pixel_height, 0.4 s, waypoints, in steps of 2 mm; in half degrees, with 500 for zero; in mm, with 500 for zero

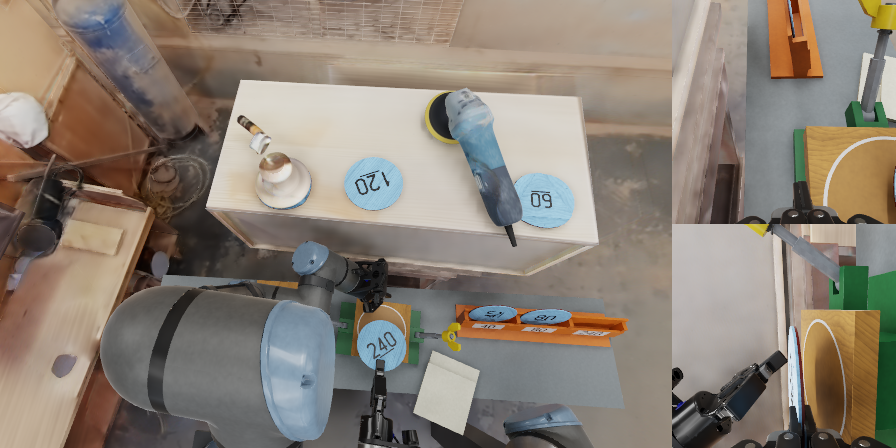R 78 947 -20, 13 17 98, -2 98 -17, 5. L 102 957 154, 60 79 -13, -13 -7 -99, 0. Camera 1770, -3 94 35, 100 3 0

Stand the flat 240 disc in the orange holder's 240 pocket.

R426326450493543507495 L386295407500500500500
